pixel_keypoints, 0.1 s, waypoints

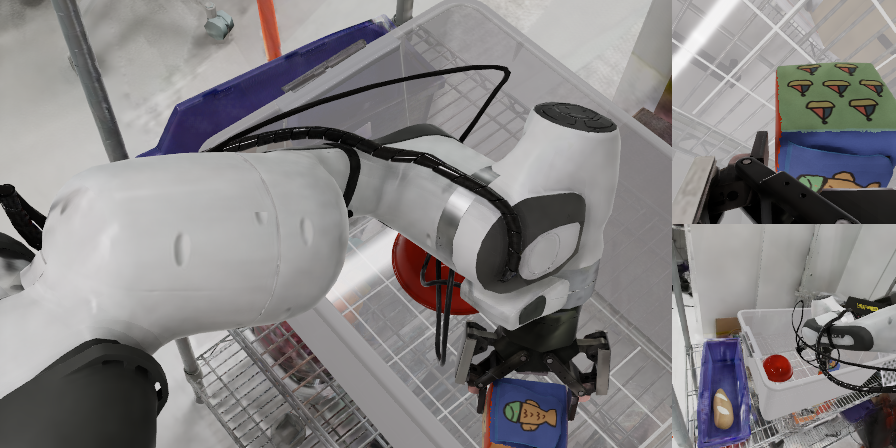R 198 197 879, 0 84 54, 99 6 -10, 88. Camera 907, 0 -55 -83

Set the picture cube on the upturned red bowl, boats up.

R701658502661784500713791505
